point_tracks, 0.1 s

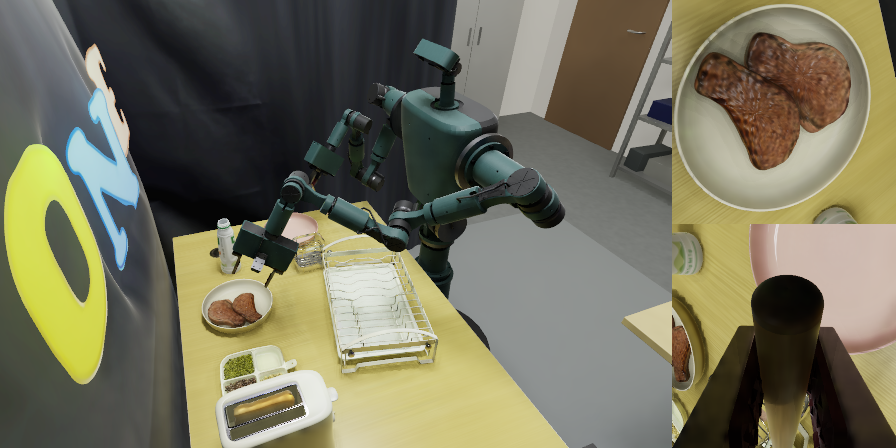R -92 -143 1565, -49 87 11, 56 21 80, 12. L -230 141 1167, -44 77 46, -90 -41 -17, 85. Camera 962, 0 -83 -56
0: (326.6, 155.6, 1.551)
1: (308.0, 183.5, 1.552)
2: (313.3, 186.0, 1.577)
10: (267.6, 242.5, 1.111)
11: (233.3, 268.3, 1.157)
12: (269.4, 283.2, 1.176)

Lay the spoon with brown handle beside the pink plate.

0: (323.3, 157.7, 1.580)
1: (310.5, 187.8, 1.592)
2: (314.7, 189.0, 1.605)
10: (267.6, 242.5, 1.111)
11: (233.2, 268.3, 1.157)
12: (269.5, 283.2, 1.176)
